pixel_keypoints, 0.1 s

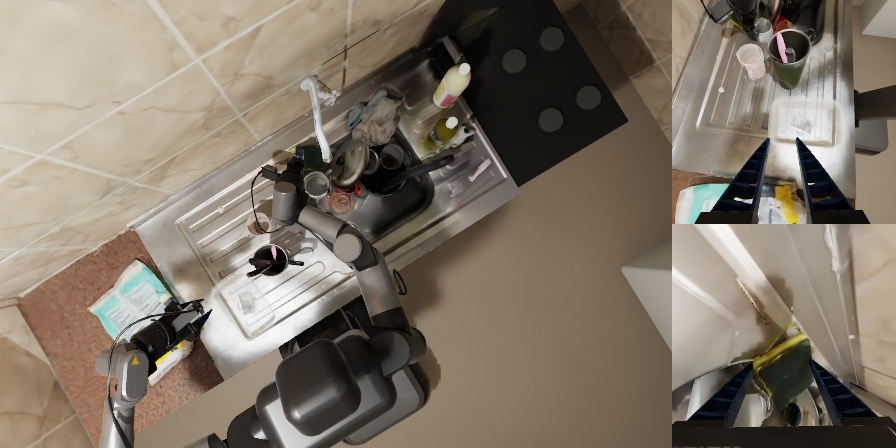R -121 -220 1412, 10 -58 81, 14 -79 -59, 75. L -391 247 1192, 44 -34 83, 65 76 -3, 35. Camera 1423, 0 -4 -100

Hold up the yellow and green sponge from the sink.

R461431506466422503468390508 L338657500
